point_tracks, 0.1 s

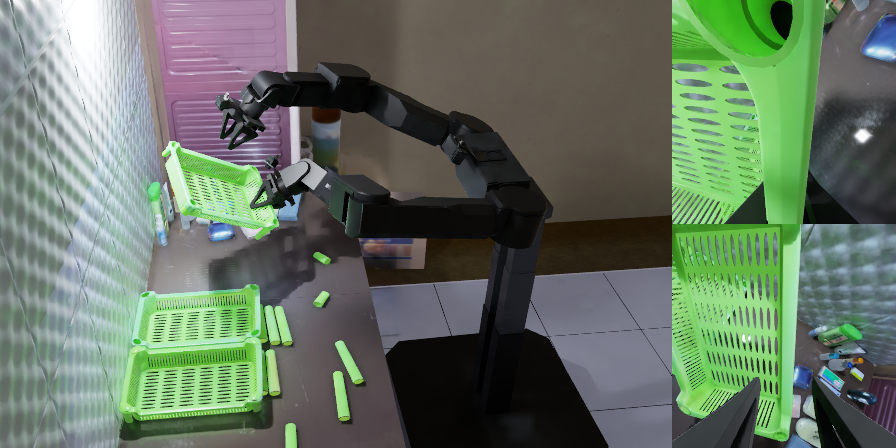R -271 -210 1772, -62 72 31, -53 -67 52, 41. L -214 -49 1873, -84 50 22, 40 29 87, 12. Base. Camera 1223, 0 -83 -56
0: (255.7, 103.1, 1.735)
1: (233.3, 147.8, 1.756)
2: (222.5, 133.0, 1.787)
10: (292.7, 182.7, 1.846)
11: (258.3, 207.6, 1.887)
12: (252.2, 203.8, 1.859)
base: (0.000, 0.000, 0.000)

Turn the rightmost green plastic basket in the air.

0: (255.1, 102.5, 1.736)
1: (232.6, 147.1, 1.758)
2: (221.8, 132.1, 1.790)
10: (291.4, 181.5, 1.843)
11: (255.1, 205.2, 1.876)
12: (251.5, 202.8, 1.858)
